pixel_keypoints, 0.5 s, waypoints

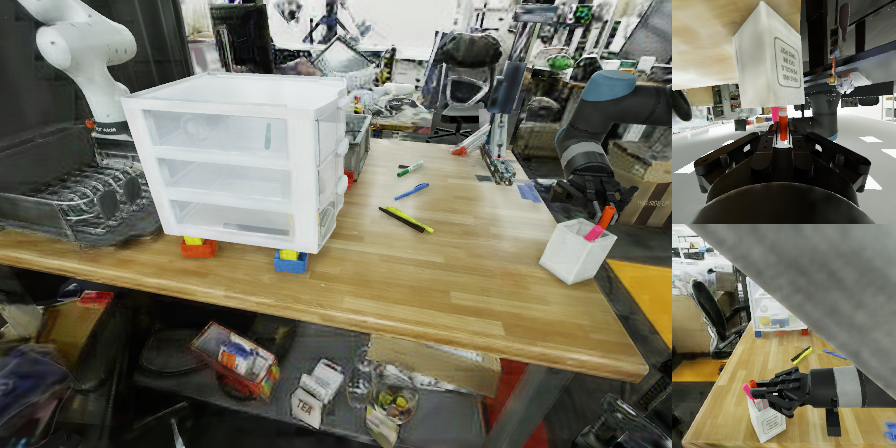R 463 -19 566, -34 63 -70, 94 14 -33, 14. Camera 423, 1 -84 -55

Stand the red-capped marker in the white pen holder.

R750434507745485513782491502
